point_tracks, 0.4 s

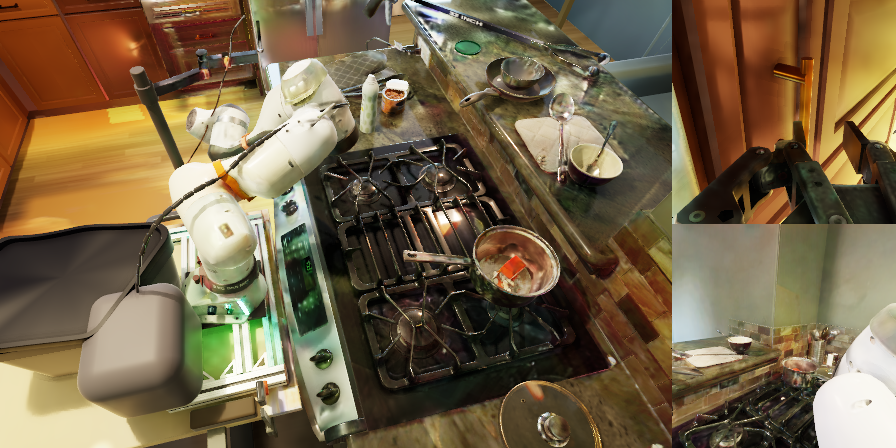R -225 -220 1419, 56 23 80, -77 50 39, 34. Camera 1105, 0 -60 -80
0: (247.8, 149.4, 1.324)
1: (278.0, 157.8, 1.409)
2: (267.3, 166.3, 1.430)

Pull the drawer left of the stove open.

0: (243.2, 150.3, 1.327)
1: (275.4, 155.6, 1.405)
2: (266.3, 164.9, 1.430)
